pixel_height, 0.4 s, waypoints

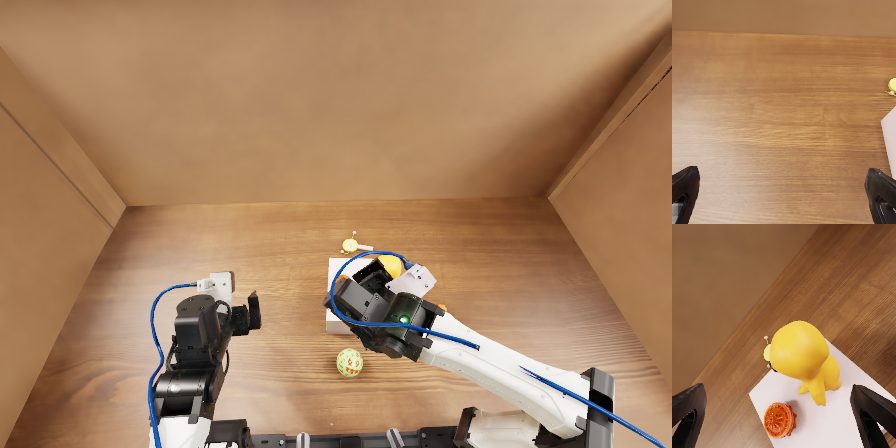R 111 588 327, 24 50 83, 66 55 -52, 85. L -226 631 300, -6 52 85, 100 1 6, 95. Camera 873, 0 78 63, 100 0 0

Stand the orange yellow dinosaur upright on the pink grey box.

R389277287502500499501 L232297242500500500501
